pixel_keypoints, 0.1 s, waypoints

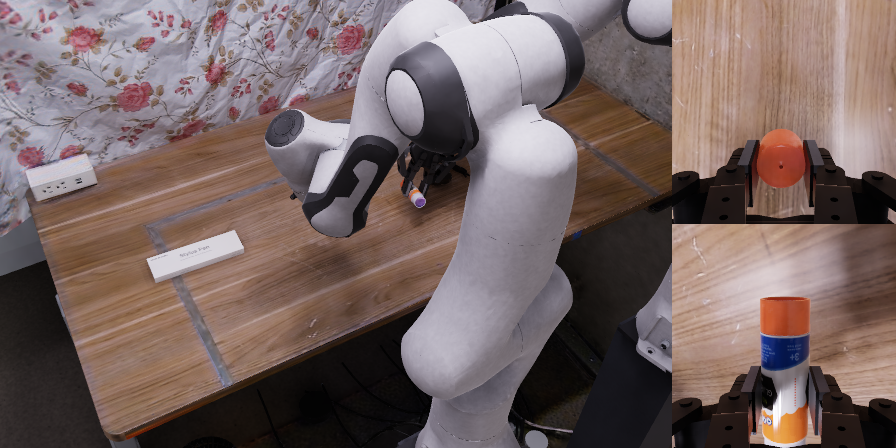R 167 -75 1478, -27 89 38, 94 15 31, 25. L 13 0 1340, 28 45 85, 52 68 -53, 25. Camera 1032, -1 -73 -68

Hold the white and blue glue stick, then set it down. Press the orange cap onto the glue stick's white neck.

R595369499570447497579451489 L494446499519491506513480495
